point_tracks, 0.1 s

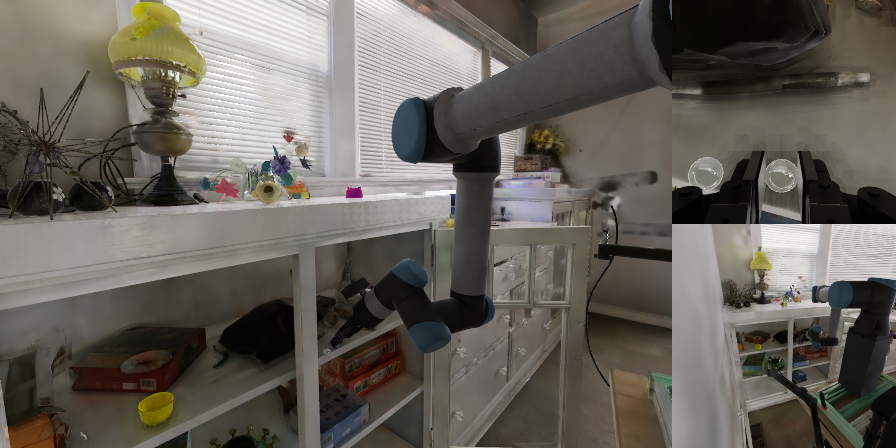R 8 307 869, -58 68 45, 54 -10 84, 17. Camera 421, -2 -99 -11
0: (366.8, 314.0, 0.814)
1: (335.2, 341.8, 0.853)
2: (342.6, 336.2, 0.884)

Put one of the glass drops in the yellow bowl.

0: (366.9, 312.7, 0.814)
1: (337.1, 339.3, 0.860)
2: (341.1, 336.4, 0.877)
